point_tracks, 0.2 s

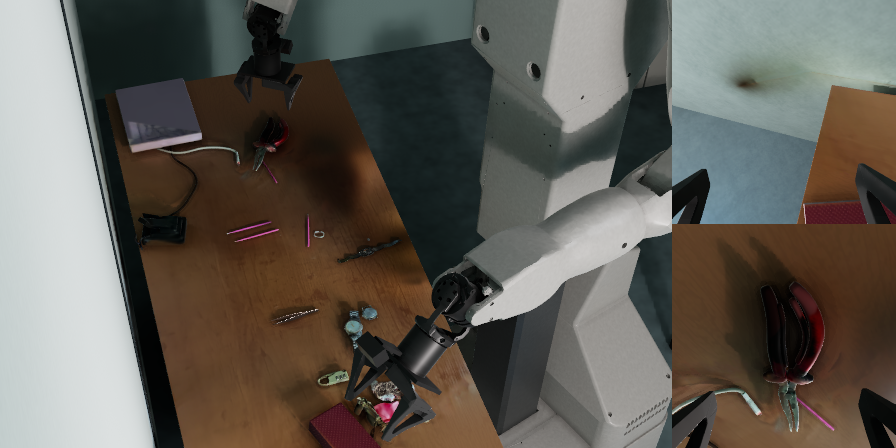R -147 -270 2319, -1 70 71, 95 23 -21, 89. L 49 272 1519, -61 79 11, -54 -51 68, 89. Base. Camera 1544, 0 -71 -70
0: (267.2, 56.4, 2.234)
1: (246.1, 96.1, 2.331)
2: (292.6, 106.1, 2.308)
10: (421.7, 348.5, 1.507)
11: (349.7, 389.9, 1.556)
12: (392.0, 437.4, 1.483)
base: (0.000, 0.000, 0.000)

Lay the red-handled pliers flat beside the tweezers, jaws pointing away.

0: (267.3, 65.5, 2.252)
1: (246.1, 104.5, 2.349)
2: (292.7, 114.5, 2.325)
10: (421.7, 348.8, 1.507)
11: (349.7, 390.2, 1.556)
12: (392.0, 437.7, 1.483)
